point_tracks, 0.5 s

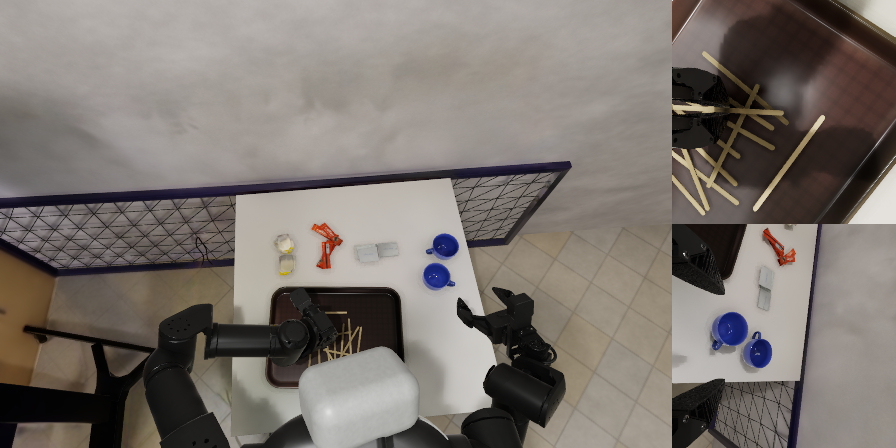R 369 181 1099, -22 -44 87, 96 -26 11, 92. L -41 368 1267, 1 44 90, 84 -49 23, 4. Camera 1316, -1 -44 -90
0: (499.8, 321.0, 0.995)
1: (455.0, 297.7, 1.093)
2: (493.9, 286.1, 1.105)
10: (321.1, 336.0, 1.159)
11: (326.0, 341.4, 1.269)
12: (319.2, 345.9, 1.264)

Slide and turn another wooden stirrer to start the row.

10: (314.5, 335.6, 1.145)
11: (319.7, 342.2, 1.254)
12: (313.6, 344.8, 1.251)
